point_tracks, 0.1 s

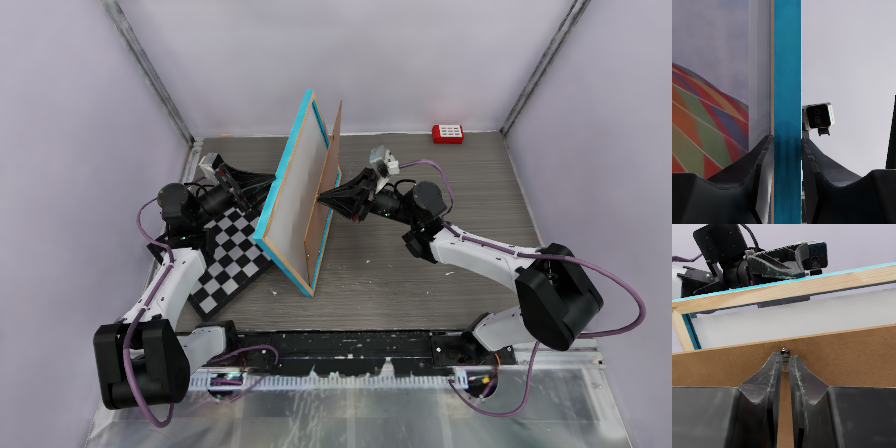R -24 -58 663, -95 -30 -11, 16 -76 63, 7. L -140 -93 678, 79 -58 21, -16 -52 -84, 20. Camera 856, -2 -50 -87
0: (378.1, 213.5, 0.676)
1: (323.5, 200.9, 0.654)
2: (325.9, 191.8, 0.671)
10: (222.5, 212.5, 0.652)
11: (267.8, 174.7, 0.661)
12: (273.9, 186.6, 0.694)

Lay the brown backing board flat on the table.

0: (387.5, 219.3, 0.684)
1: (334.6, 205.1, 0.661)
2: (336.0, 198.5, 0.674)
10: (222.5, 212.6, 0.652)
11: (269.4, 177.9, 0.669)
12: (272.5, 183.8, 0.686)
